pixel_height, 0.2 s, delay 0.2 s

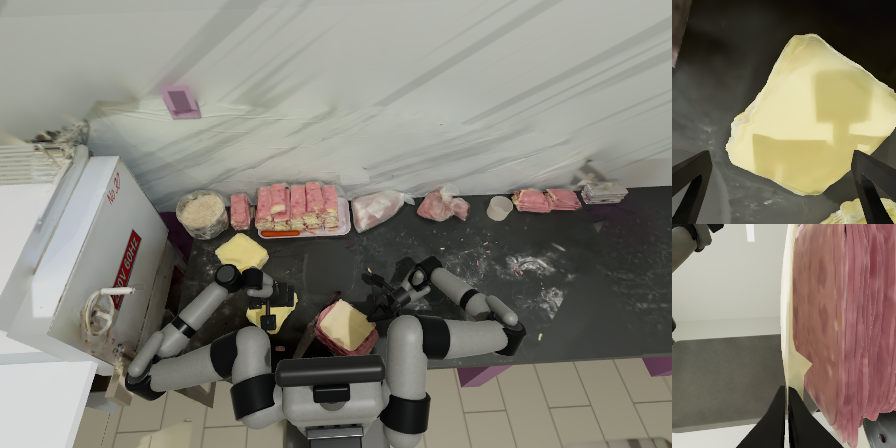R 90 1078 390, -83 13 -54, 12 99 6, 2. L -208 1089 442, 3 100 3, -100 3 -6, 89. Camera 1180, -1 82 57, 100 1 0

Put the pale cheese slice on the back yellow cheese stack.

R371315110502502499498
